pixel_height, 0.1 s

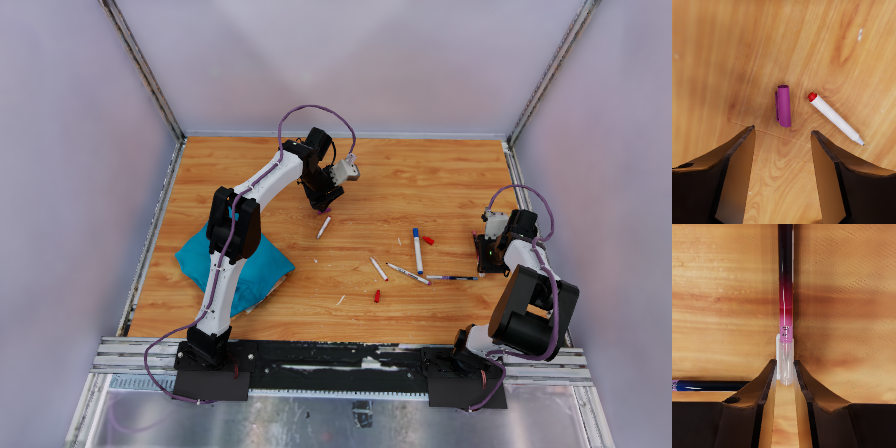R 393 951 419, 0 91 41, 100 0 -1, 13. L -54 912 616, 38 92 12, 29 0 -96, 46. Camera 970, -1 86 51, 100 1 0

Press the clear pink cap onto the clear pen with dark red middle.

R483267019500500500487 L323201061501500499501
